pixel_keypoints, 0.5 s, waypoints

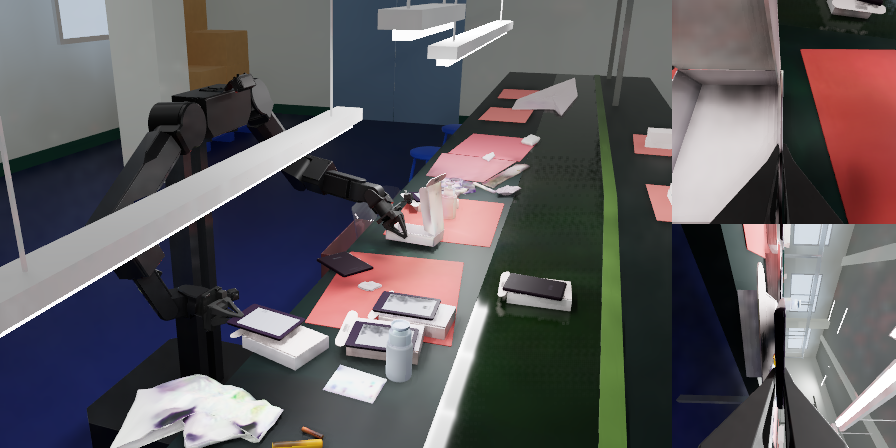R -240 230 1605, 87 19 -45, 2 -94 -35, 8. L 227 36 2157, 59 80 -9, -40 19 -90, 3. Camera 821, 0 -94 -34

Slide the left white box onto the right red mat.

R366622499404644498404633500 L532484461557526470557525467
